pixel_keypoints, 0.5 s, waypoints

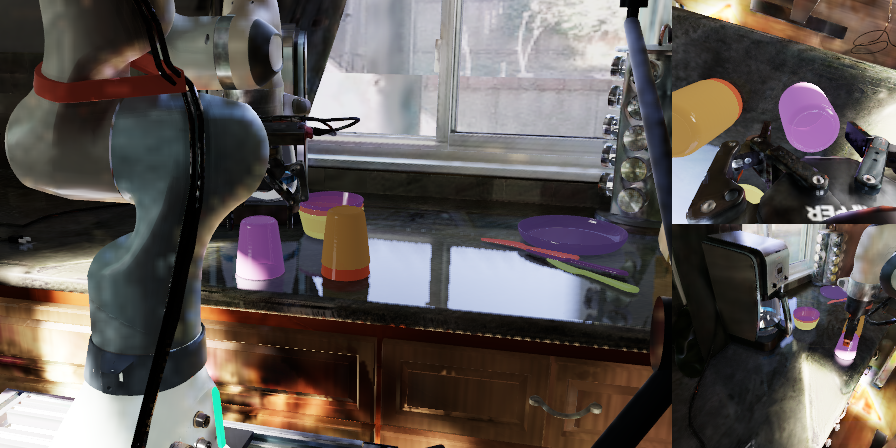R -117 8 1115, 2 96 26, -100 2 1, 88. Camera 391, 0 -96 -28

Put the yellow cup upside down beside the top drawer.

R469311471507430474433430474
